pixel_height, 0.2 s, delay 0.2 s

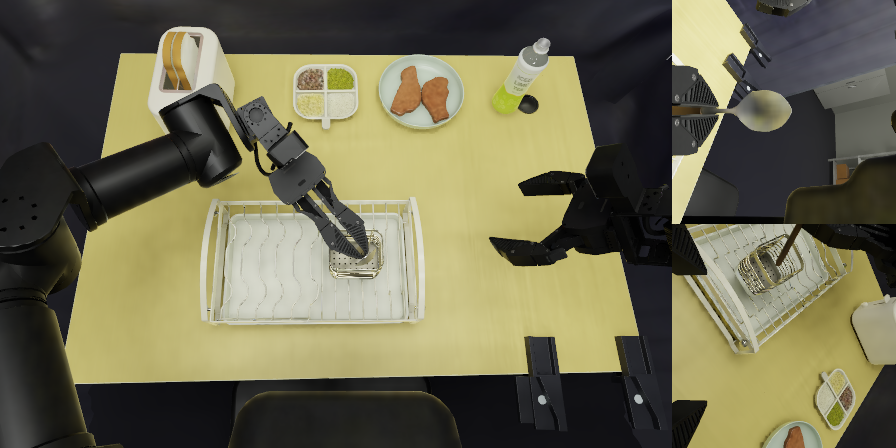R 267 633 228, -58 76 31, 55 8 83, 108. L 39 629 171, 64 40 -65, -76 23 -61, 7. Camera 870, 1 95 32, 100 -1 0

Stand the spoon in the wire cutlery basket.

R498215237500500500500 L356252193499500501493
